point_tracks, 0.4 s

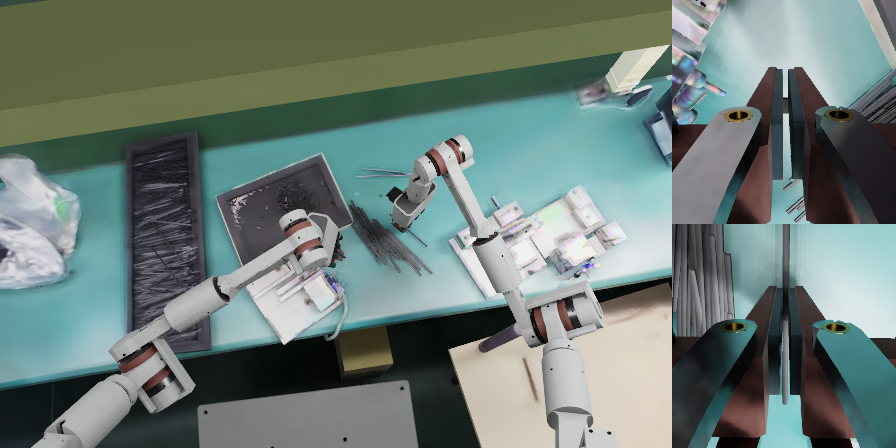R 149 2 1390, -1 30 95, 68 -69 22, 3. L 3 65 1345, 23 22 95, 23 -96 17, 3. Camera 1342, 1 -30 -95
0: (411.5, 206.7, 1.276)
1: (401.4, 228.5, 1.388)
2: (408.5, 221.1, 1.393)
10: (323.3, 244.0, 1.231)
11: (338.6, 249.8, 1.347)
12: (336.0, 260.3, 1.343)

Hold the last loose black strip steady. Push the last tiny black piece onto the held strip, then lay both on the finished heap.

0: (411.8, 205.3, 1.271)
1: (401.8, 227.0, 1.383)
2: (408.5, 219.9, 1.388)
10: (323.2, 244.0, 1.231)
11: (338.5, 250.2, 1.347)
12: (336.1, 260.0, 1.343)
